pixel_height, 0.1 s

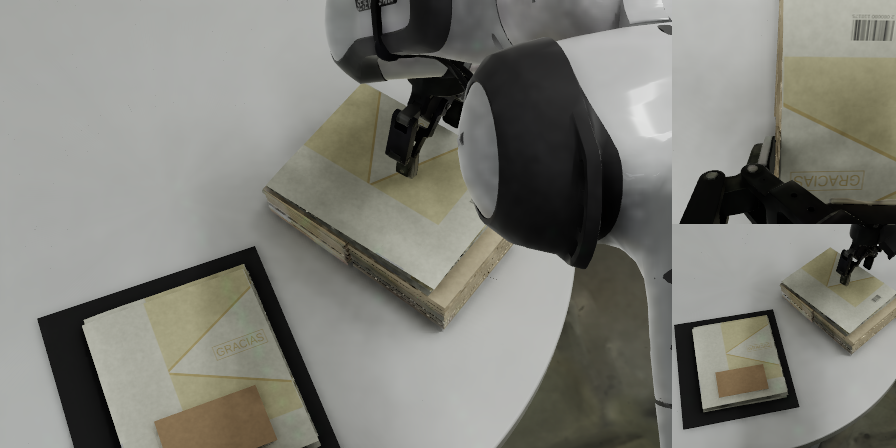R 99 961 723, -3 100 -8, -58 -9 -81, 88. Camera 1032, 0 84 55, 100 0 0

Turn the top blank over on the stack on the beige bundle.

R425147070500502503501
